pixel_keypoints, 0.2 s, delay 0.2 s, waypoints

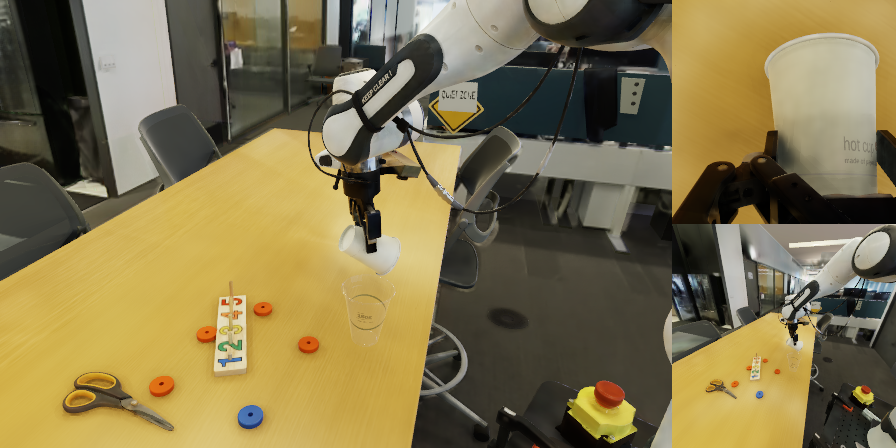R 64 38 970, 10 89 44, 25 41 -88, 71. Camera 555, 3 -90 -43

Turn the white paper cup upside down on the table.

R543446504519510495533541490
